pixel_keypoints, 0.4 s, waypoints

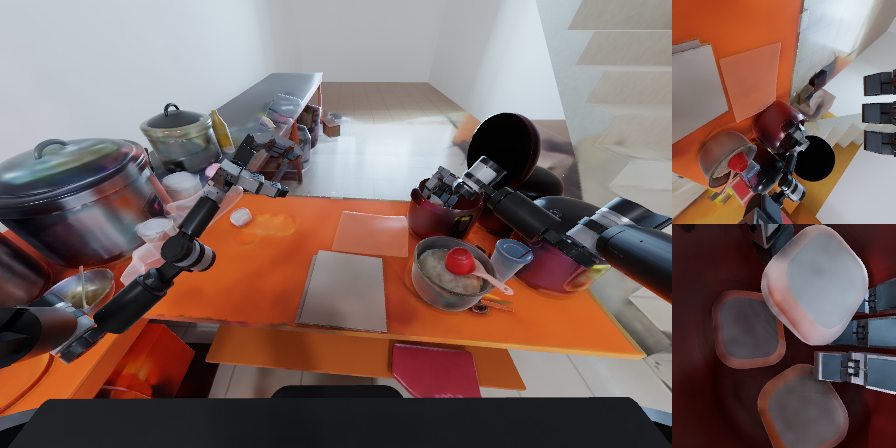R 390 -95 956, -50 73 46, -79 -18 -59, 40, tips -105 -54 138, -125 -131 132, -89 -137 131, -56 -142 123. L -136 -116 612, 79 49 37, 2 -62 78, 114, tips -111 43 144, -160 173 129, -136 196 129, -107 213 120. Base. Camera 686, 0 -75 -66

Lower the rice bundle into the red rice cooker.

R612433506594470503589466510t500500500i500500500m500500500r501502495 L408396500454420495444454506t500500500i500500500m500500500r500500500 B500500500
